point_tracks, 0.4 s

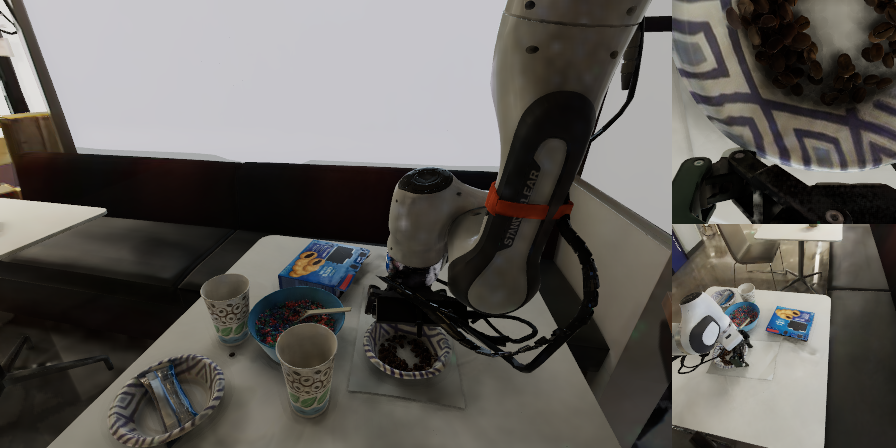R 134 205 654, 4 77 64, -99 -4 11, 88. Camera 461, -1 -91 -41
0: (408.5, 287.2, 0.577)
1: (430.0, 327.4, 0.648)
2: (375.5, 323.5, 0.660)

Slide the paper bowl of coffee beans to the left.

0: (416.7, 302.9, 0.521)
1: (439.8, 345.2, 0.591)
2: (379.9, 339.5, 0.606)
